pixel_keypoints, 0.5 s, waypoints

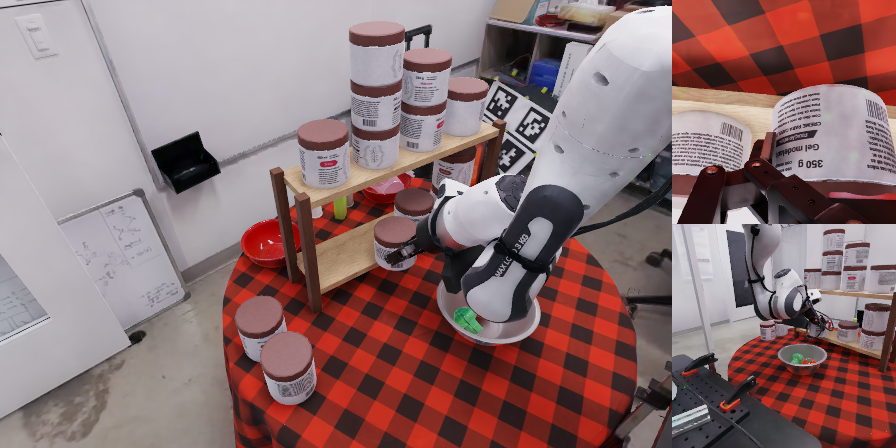R 144 55 870, -34 29 90, -80 41 -43, 86. Camera 720, -5 -78 -63

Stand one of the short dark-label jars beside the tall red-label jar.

R623530379602542387575561410
